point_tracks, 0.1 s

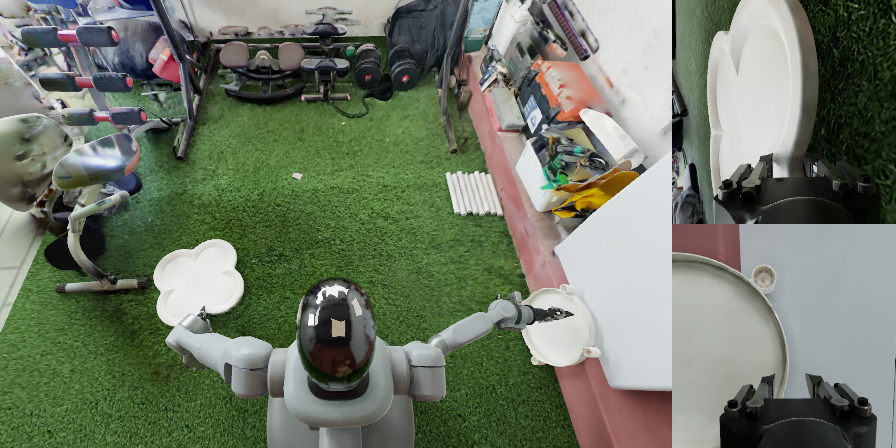R 887 351 1289, 97 9 24, 26 -48 -84, 34. L -631 412 1622, -26 -45 85, 18 85 50, 31. Camera 1641, -1 -49 -87
0: (542.1, 314.8, 1.260)
1: (561.9, 317.5, 1.311)
2: (573.8, 313.9, 1.266)
10: (203.3, 327.1, 1.519)
11: (207.0, 313.3, 1.635)
12: (203.1, 305.6, 1.609)

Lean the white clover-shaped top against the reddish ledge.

0: (535.7, 310.0, 1.255)
1: (554.8, 309.0, 1.311)
2: (564.1, 305.8, 1.275)
10: (201.3, 325.7, 1.501)
11: (203.8, 308.8, 1.607)
12: (202.2, 305.8, 1.596)
